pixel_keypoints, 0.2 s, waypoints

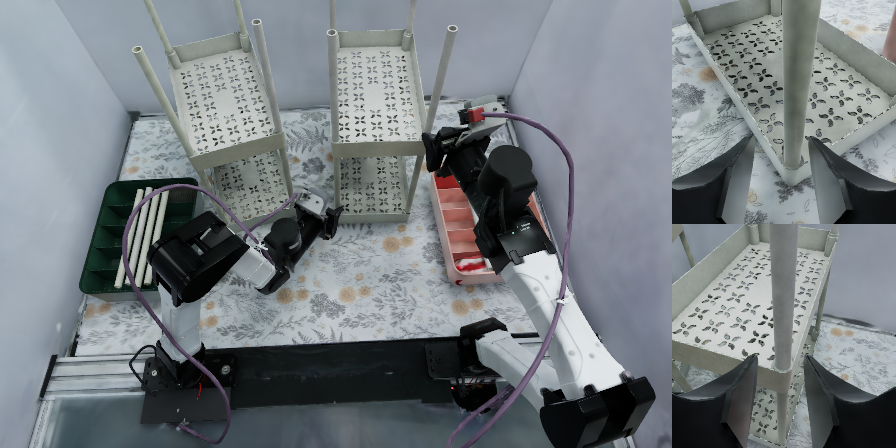R 182 -163 741, -32 -83 46, 95 -29 14, 34. L -10 -46 993, 53 -73 44, 85 46 -26, 42. Camera 929, -2 -49 -87

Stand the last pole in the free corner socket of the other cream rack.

R647469450597393455628379457 L458543464498491456478474456
